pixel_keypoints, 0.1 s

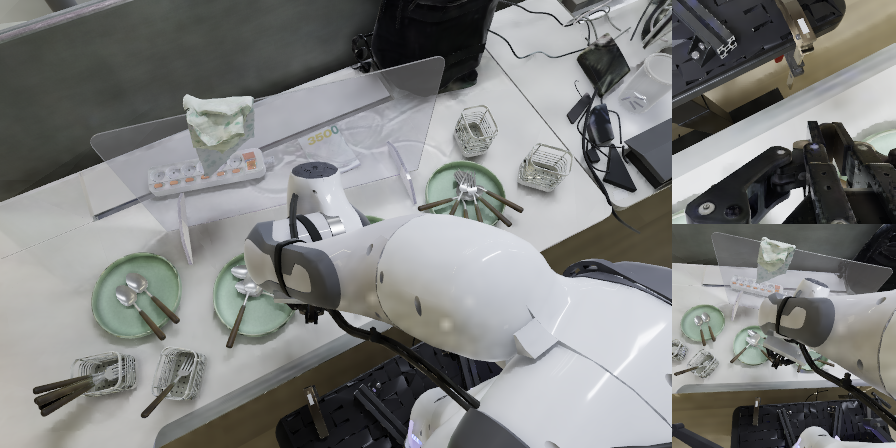R -49 185 851, -5 78 62, -100 -5 -2, 14. Camera 1039, 0 -38 -92

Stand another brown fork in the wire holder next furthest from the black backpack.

R452573492455647477445645479
